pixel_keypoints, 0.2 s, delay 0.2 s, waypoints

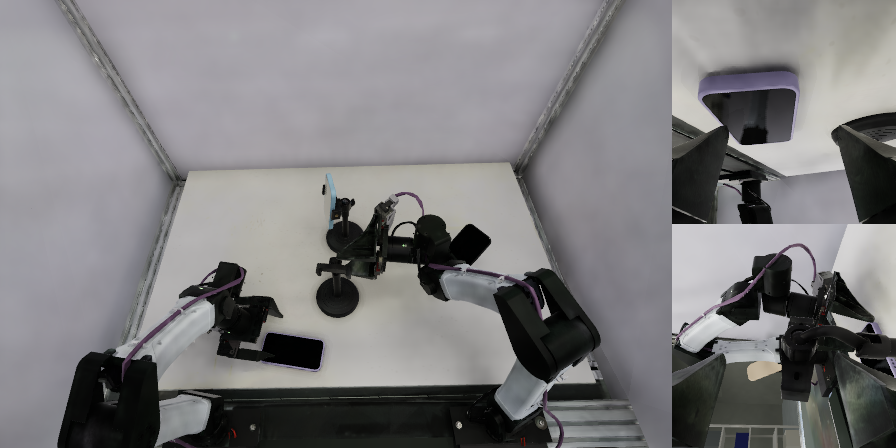R 18 79 780, -99 -7 12, 7 43 90, 90. L -157 267 867, 27 51 82, 15 -86 48, 91. Camera 904, -2 -57 -82

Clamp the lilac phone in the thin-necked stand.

R562565512505543514509572517 L412653494441644496428719480
